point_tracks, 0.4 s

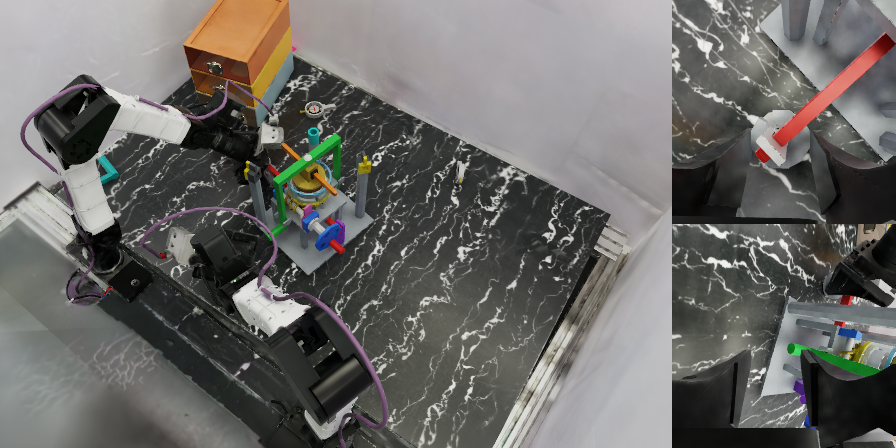R -194 47 1132, -29 -31 91, 32 -92 -22, 50. L -159 -120 1320, 74 33 59, 2 86 -51, 54. Camera 1105, 1 -53 -85
0: (247.4, 271.0, 1.023)
1: (233.8, 263.7, 1.140)
2: (243.8, 231.7, 1.125)
10: (223.5, 151.3, 1.250)
11: (266.9, 185.4, 1.301)
12: (268.2, 159.5, 1.339)

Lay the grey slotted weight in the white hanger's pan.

0: (247.4, 271.0, 1.023)
1: (233.8, 263.7, 1.140)
2: (243.8, 231.6, 1.124)
10: (224.2, 152.6, 1.255)
11: (267.4, 179.4, 1.318)
12: (267.9, 167.9, 1.335)
